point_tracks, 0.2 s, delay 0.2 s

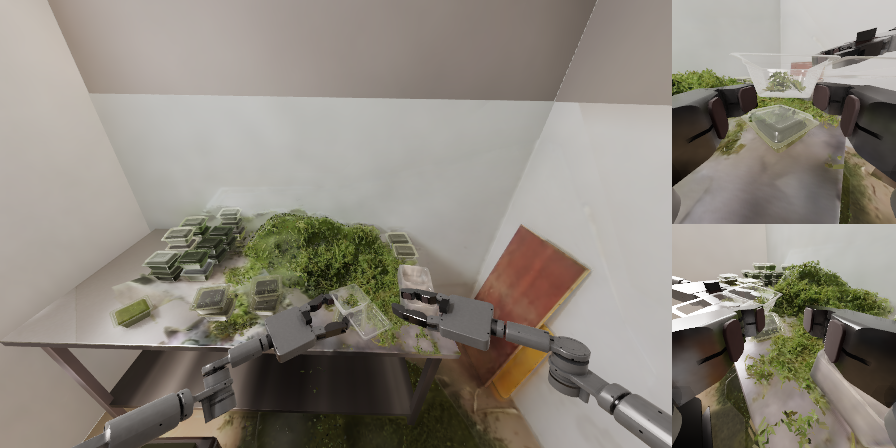R 233 282 840, -78 -6 62, 59 -39 71, 70. L 29 318 875, 84 -21 49, 53 44 -73, 72. Base. Camera 816, 2 -87 -49
0: (433.5, 310.4, 0.766)
1: (394.4, 308.8, 0.809)
2: (403.9, 293.4, 0.872)
10: (315.8, 320.1, 0.816)
11: (350.5, 315.8, 0.841)
12: (337.2, 299.0, 0.908)
base: (0.000, 0.000, 0.000)

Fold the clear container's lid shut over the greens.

0: (432.7, 319.3, 0.767)
1: (395.1, 315.0, 0.818)
2: (401.8, 303.5, 0.864)
10: (315.8, 320.1, 0.816)
11: (349.2, 314.2, 0.847)
12: (338.3, 300.4, 0.902)
base: (0.000, 0.000, -0.001)
